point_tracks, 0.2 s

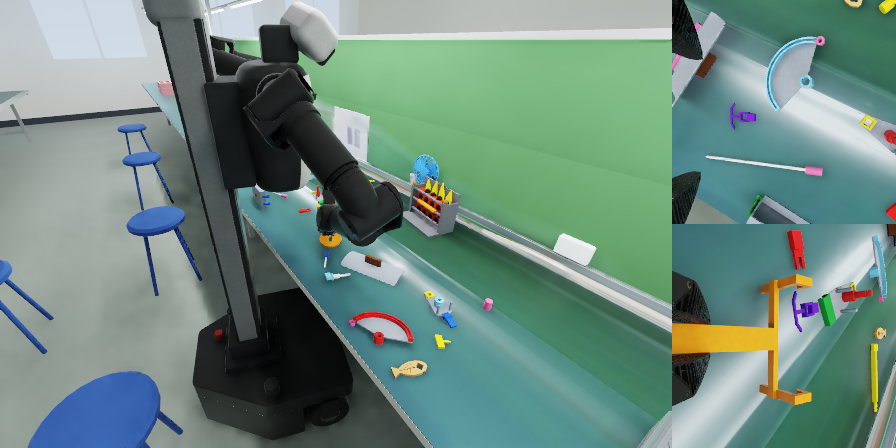R -17 12 1212, 4 9 100, 100 2 -4, 24. L -233 -439 1480, -16 87 46, -52 33 -79, 92. Camera 647, 0 -86 -51
0: (330.0, 224.2, 1.092)
1: (326.2, 226.9, 1.213)
2: (337.3, 227.1, 1.211)
10: (289.6, 106.6, 1.424)
11: (279.7, 133.8, 1.435)
12: (294.7, 131.7, 1.524)

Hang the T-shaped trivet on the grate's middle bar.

0: (329.8, 221.5, 1.086)
1: (327.6, 224.5, 1.206)
2: (335.6, 224.6, 1.205)
10: (289.6, 106.6, 1.424)
11: (279.7, 133.9, 1.435)
12: (294.7, 131.7, 1.524)
